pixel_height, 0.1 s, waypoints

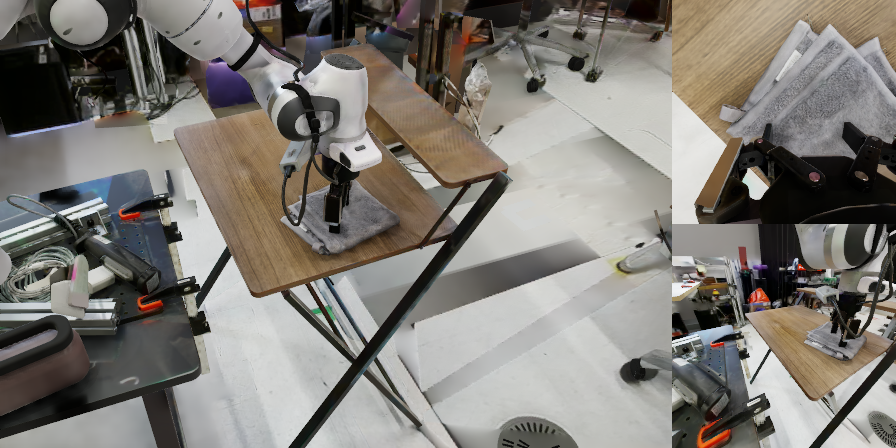R 8 844 1030, -2 100 -2, 21 2 98, 88. Camera 863, 0 64 77, 100 0 0

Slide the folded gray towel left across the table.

R332208014502497498500
